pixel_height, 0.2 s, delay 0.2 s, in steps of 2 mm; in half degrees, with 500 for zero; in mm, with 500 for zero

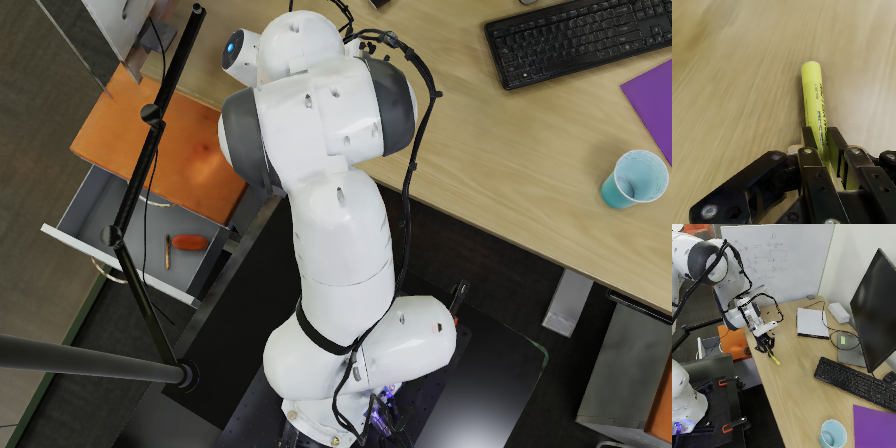R 66 1372 514, 69 72 -8, -12 1 -99, 16. Camera 2156, 0 98 22, 100 0 0

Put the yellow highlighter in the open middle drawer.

R351114418500490499484
